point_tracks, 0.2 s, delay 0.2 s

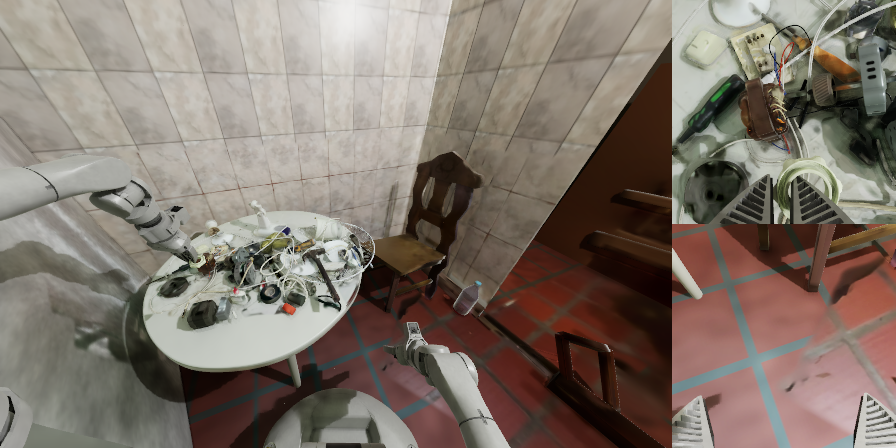R 265 513 778, 2 47 88, 100 0 -2, 119. L -541 133 702, -14 60 79, 99 15 6, 14. Base. Camera 650, 1 -84 -54
0: (409.6, 352.0, 0.672)
1: (383.1, 347.8, 0.779)
2: (417.0, 348.3, 0.776)
10: (173.8, 242.6, 0.607)
11: (195.7, 260.1, 0.703)
12: (186.4, 258.9, 0.701)
base: (0.000, 0.000, 0.000)

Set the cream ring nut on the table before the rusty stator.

0: (409.6, 351.9, 0.672)
1: (383.1, 347.8, 0.779)
2: (417.0, 348.2, 0.776)
10: (167.0, 256.1, 0.622)
11: (188.2, 271.4, 0.716)
12: (180.4, 270.7, 0.714)
